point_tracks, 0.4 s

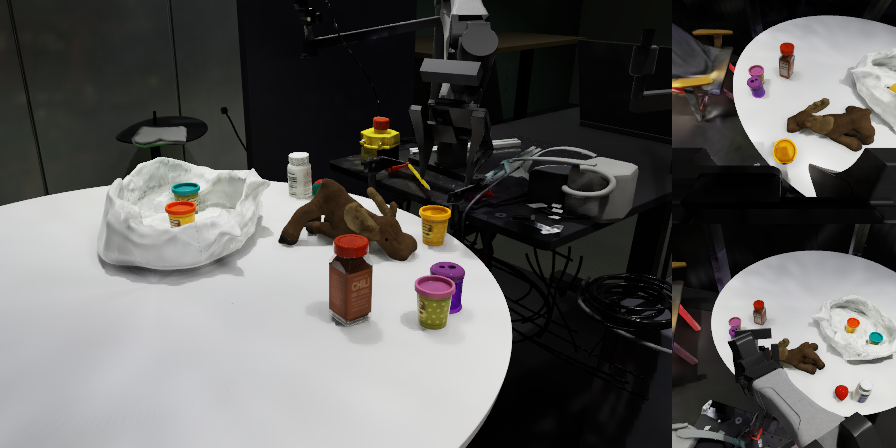R 180 -80 1016, -36 87 -34, -87 -19 45, 74. Camera 414, 0 -93 -37
0: (466.5, 116.4, 1.057)
1: (473.1, 179.8, 0.995)
2: (418.8, 171.2, 1.038)

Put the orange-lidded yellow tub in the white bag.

0: (464.8, 123.6, 1.048)
1: (472.4, 185.8, 0.980)
2: (417.1, 178.0, 1.023)
